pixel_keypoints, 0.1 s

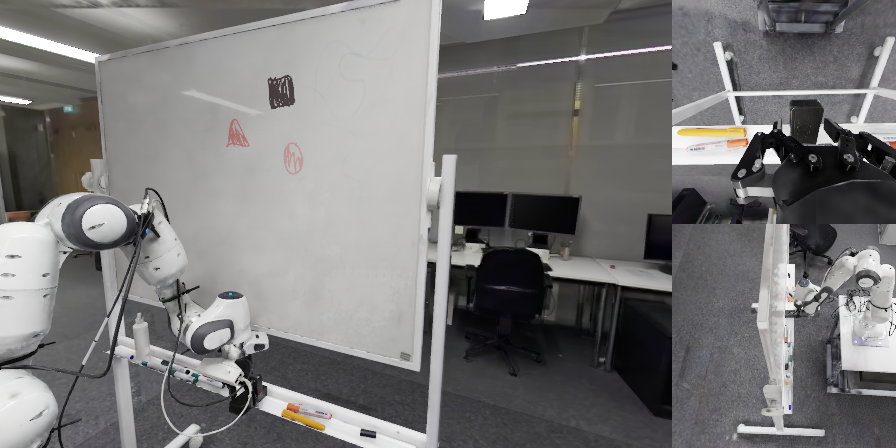R -276 526 983, 3 97 22, -91 -7 41, 73. Camera 705, 1 -99 -16

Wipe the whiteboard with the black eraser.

R404710503422770502395755505
